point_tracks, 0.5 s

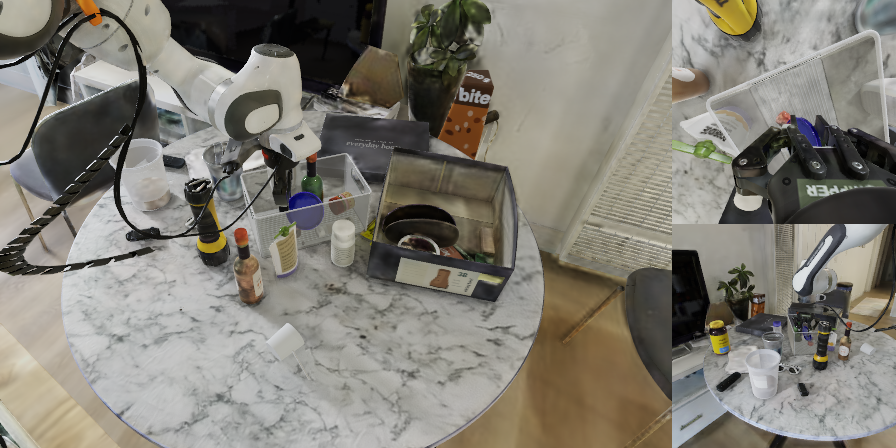R -113 -48 991, -3 71 70, 4 -70 71, 34. Camera 742, 2 -71 -70
0: (282.2, 158.2, 0.906)
1: (283.5, 210.6, 0.972)
2: (286.5, 194.5, 1.010)

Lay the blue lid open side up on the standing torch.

0: (284.5, 159.2, 0.914)
1: (286.2, 210.9, 0.980)
2: (289.0, 194.7, 1.018)
